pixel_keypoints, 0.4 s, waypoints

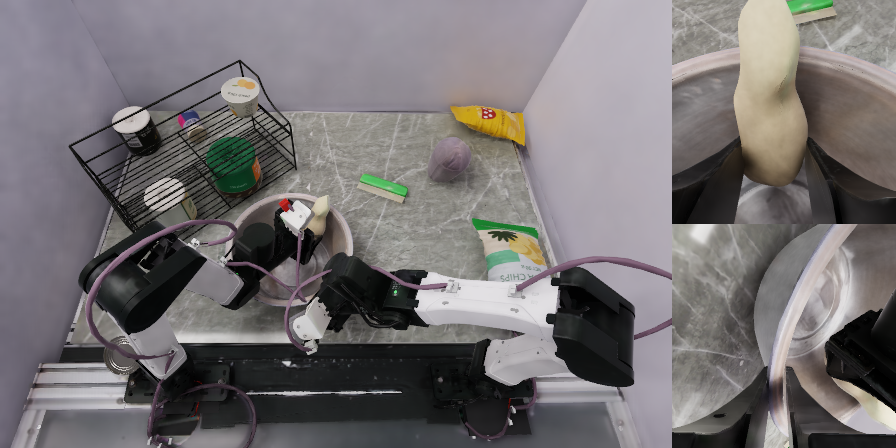R -24 135 802, -63 19 76, -53 -81 -24, 15. L -57 15 899, 62 -52 59, 76 57 -31, 47. Camera 861, 2 -51 -86

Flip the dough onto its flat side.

R528592500492605499485590501 L441557514486525518467504515
